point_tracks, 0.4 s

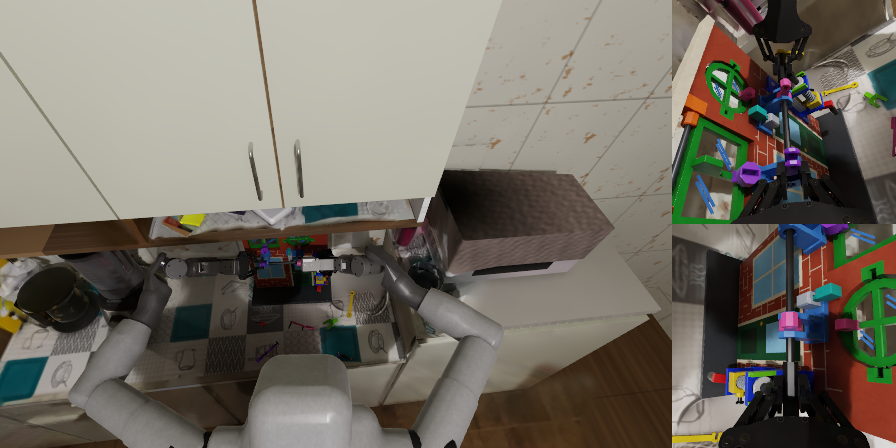R -64 126 1155, -60 4 80, -3 -100 3, 15. L -243 132 1119, 84 2 54, 4 99 -10, 13. Camera 1231, 2 -63 -77
0: (338.6, 263.6, 1.059)
1: (317.1, 267.1, 1.155)
2: (316.8, 256.6, 1.156)
10: (222.8, 266.3, 1.055)
11: (260.8, 269.9, 1.118)
12: (260.6, 259.6, 1.121)

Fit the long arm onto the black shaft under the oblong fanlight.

0: (338.7, 263.4, 1.059)
1: (317.0, 264.7, 1.155)
2: (316.9, 258.7, 1.156)
10: (222.9, 266.4, 1.052)
11: (260.9, 268.7, 1.116)
12: (260.7, 259.1, 1.117)
